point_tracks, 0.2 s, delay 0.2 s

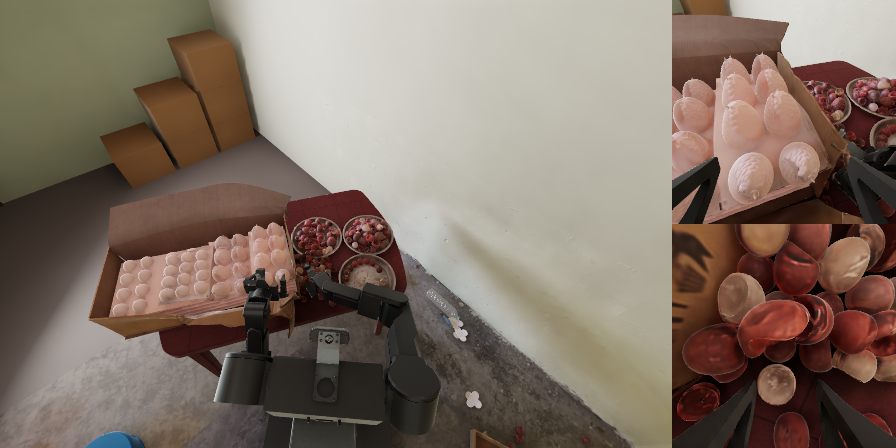R -96 290 1273, -20 37 91, 81 -46 36, 47. L -244 193 1023, 4 -50 87, 100 4 -3, 99. Camera 1204, 1 -63 -78
0: (318.9, 282.7, 1.164)
1: (308.9, 291.3, 1.261)
2: (321.2, 283.4, 1.286)
10: (260.9, 300.2, 0.920)
11: (286.0, 277.0, 1.022)
12: (253.9, 275.5, 1.025)

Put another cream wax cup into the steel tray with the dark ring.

0: (317.9, 285.1, 1.168)
1: (307.7, 294.1, 1.263)
2: (320.1, 286.0, 1.289)
